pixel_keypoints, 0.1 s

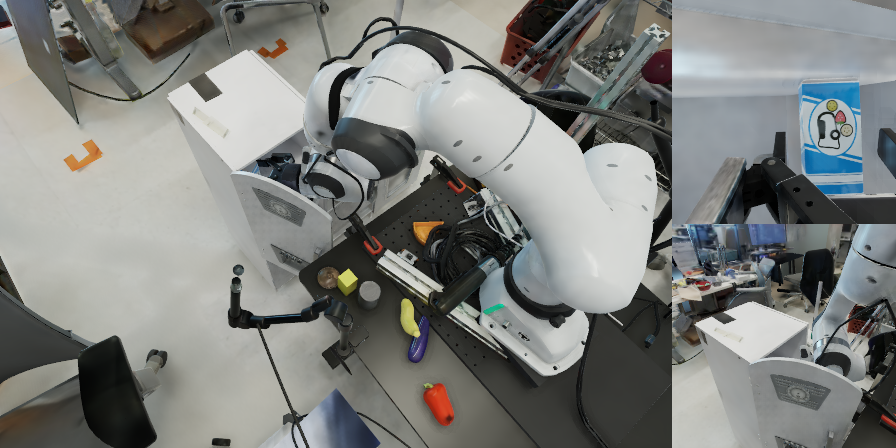R -223 -134 1191, -89 -13 44, -34 83 -44, 69. Camera 1281, 0 -46 -89

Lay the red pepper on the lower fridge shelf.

R456431499425408497412443501
